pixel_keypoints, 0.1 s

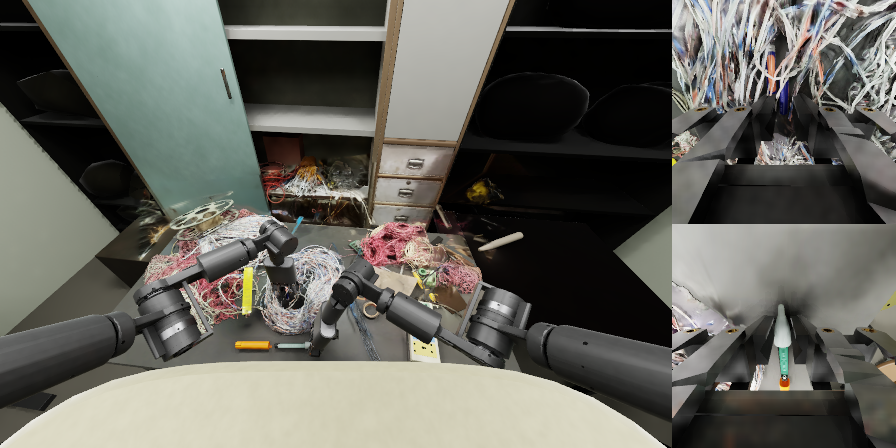R -75 385 729, -28 70 66, -2 68 -73, 18. L -182 267 861, 0 74 67, 99 6 -8, 17. Base. Camera 800, 0 -73 -68

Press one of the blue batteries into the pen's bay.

R485658500477674491476684509 L447579501459607501446605502 B500500500
